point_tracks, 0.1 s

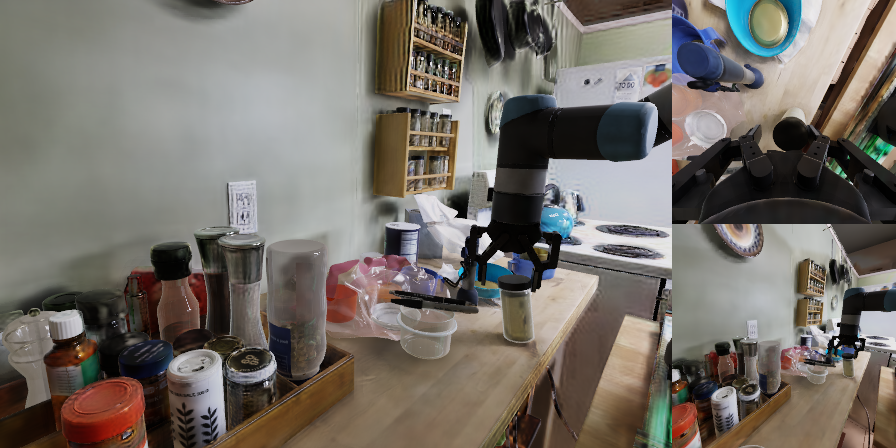R 297 99 627, -2 98 19, 93 9 -36, 69. Camera 320, 1 -98 -20
0: (515.8, 213.1, 0.603)
1: (480.2, 277.8, 0.643)
2: (537.1, 285.4, 0.610)

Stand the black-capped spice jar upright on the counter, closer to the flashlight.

0: (517.9, 191.8, 0.596)
1: (481.0, 258.4, 0.637)
2: (540.1, 265.2, 0.603)
